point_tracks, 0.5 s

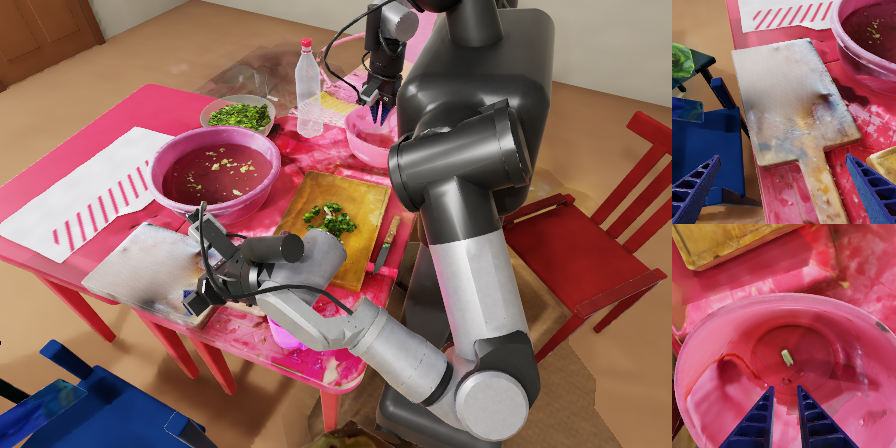R 123 -296 1124, -7 72 69, -81 -44 39, 20. L -230 87 706, -68 2 73, 58 -58 57, 103. Camera 793, 1 -66 -75
0: (384.6, 81.8, 1.041)
1: (384.2, 124.4, 1.116)
2: (372.5, 119.7, 1.132)
10: (243.2, 277.1, 0.619)
11: (234.4, 250.9, 0.741)
12: (182.3, 295.2, 0.671)

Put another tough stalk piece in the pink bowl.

0: (364.2, 104.7, 0.958)
1: (360.2, 148.8, 1.034)
2: (356.8, 140.0, 1.060)
